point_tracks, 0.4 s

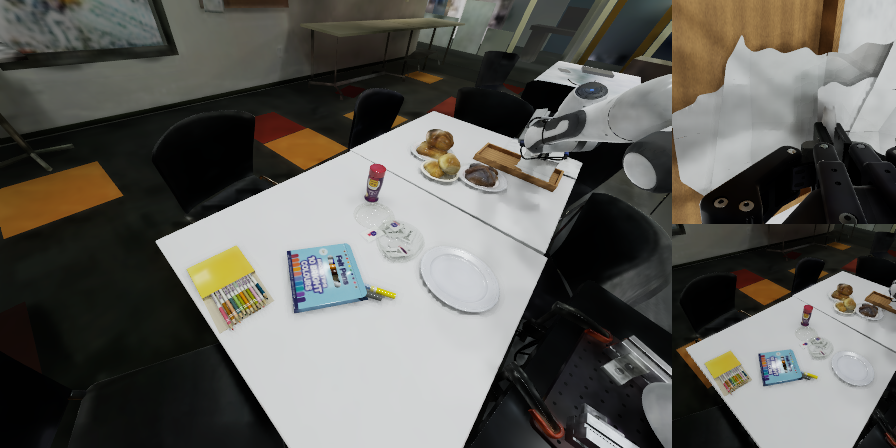R 825 -273 988, 35 28 89, 57 -82 3, 9. Camera 518, 7 -70 -71
0: (555.8, 138.1, 0.880)
1: (540.5, 158.7, 0.987)
2: (544.4, 152.9, 0.988)

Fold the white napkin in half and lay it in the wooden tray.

0: (553.7, 140.3, 0.874)
1: (537.2, 162.3, 0.979)
2: (539.7, 158.5, 0.982)
